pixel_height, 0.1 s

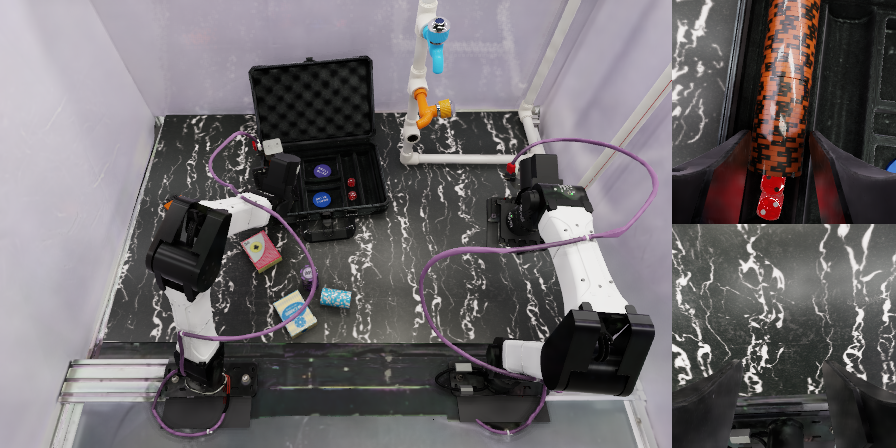R 343 813 420, 3 94 33, 100 0 -9, 61. L -170 908 640, -20 58 79, 97 0 24, 46. Camera 954, -2 86 51, 100 2 0

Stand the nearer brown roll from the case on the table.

R505246141500500500501 L278191043498501500499
